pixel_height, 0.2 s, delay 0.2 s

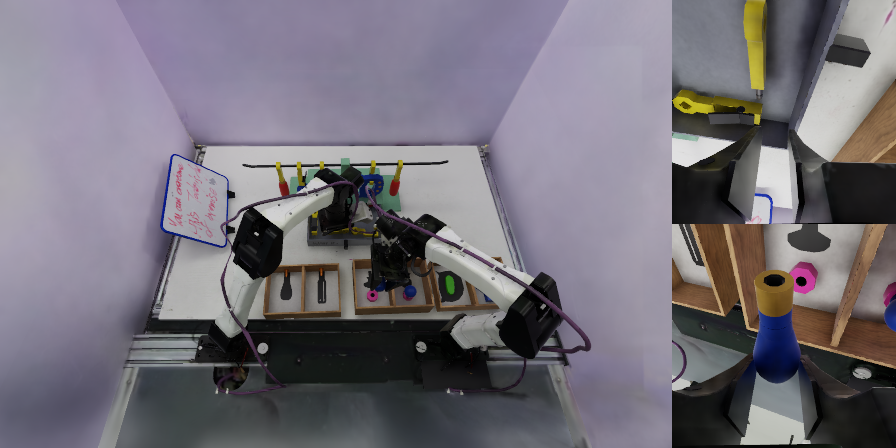R 109 819 302, -31 95 -1, 95 31 2, 35. L -43 877 509, 3 100 7, 18 6 -98, 23. Camera 950, -1 86 52, 100 1 0

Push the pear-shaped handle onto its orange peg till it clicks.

R380286131500500500465 L314234078487461482493
